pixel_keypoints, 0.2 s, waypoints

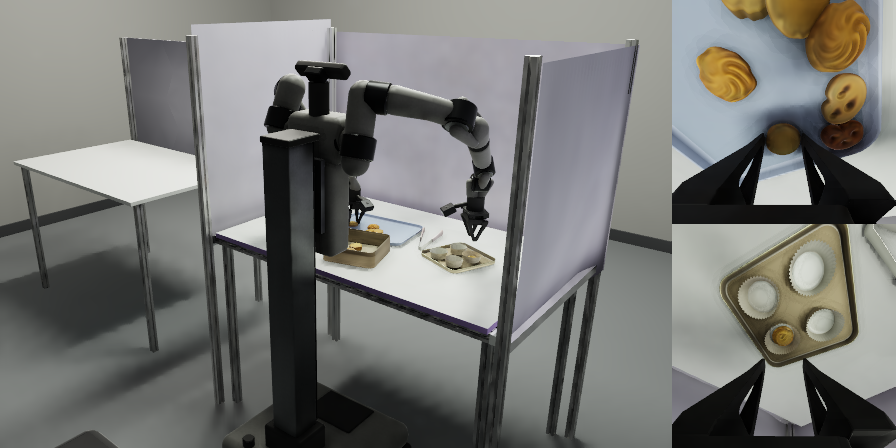R 445 37 2018, 0 94 34, -8 -34 94, 46. L 64 -7 2355, -1 94 34, -84 17 -51, 45. Base. Camera 819, 0 -94 -34

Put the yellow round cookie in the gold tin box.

R639465500639523498633510502 L517452500510498501523495499 B500500500
